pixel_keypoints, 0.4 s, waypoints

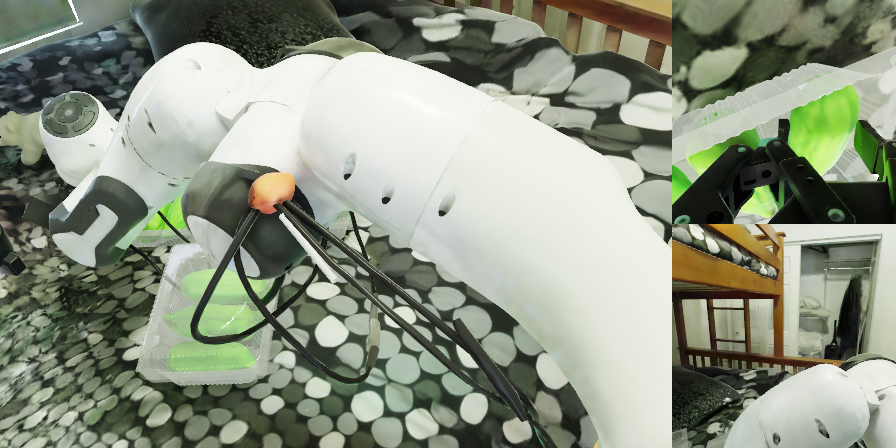R -382 -12 1079, -18 35 92, -92 -40 -2, 51. Camera 724, -10 -74 -67

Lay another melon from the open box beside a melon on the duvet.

R267447502296501501261478502
